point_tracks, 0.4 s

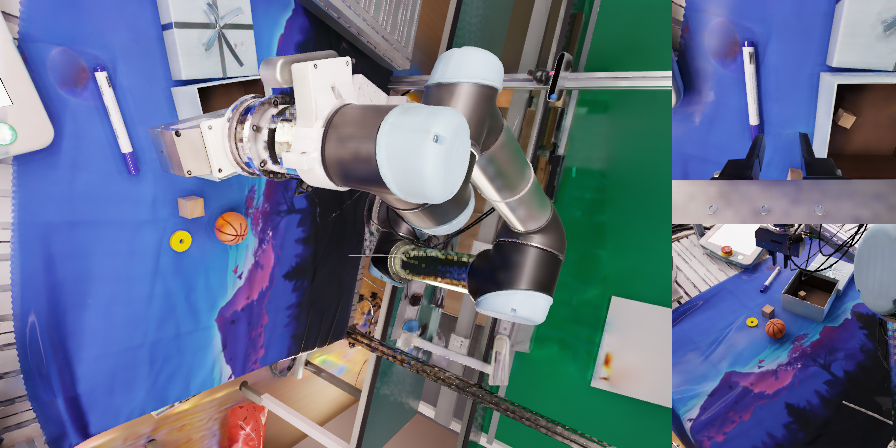R -205 -127 502, -79 -20 58, 61 -39 69, 32. Camera 579, 79 20 -58
0: (241.4, 136.0, 0.432)
1: (167.6, 134.7, 0.484)
2: (201.5, 126.4, 0.520)

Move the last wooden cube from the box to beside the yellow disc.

0: (254.5, 133.4, 0.446)
1: (183.3, 137.2, 0.502)
2: (212.1, 119.8, 0.530)
